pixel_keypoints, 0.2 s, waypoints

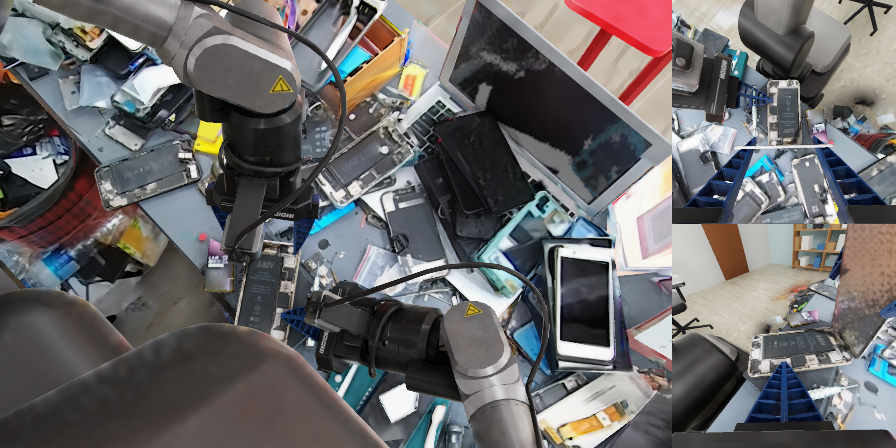R -65 133 887, -84 -6 54, 25 -93 29, 0. L -94 22 826, -6 71 70, -99 -13 5, 78. Camera 912, 0 -30 -95

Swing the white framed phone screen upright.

R527658500453649500457629500 L429402507396506501466518502
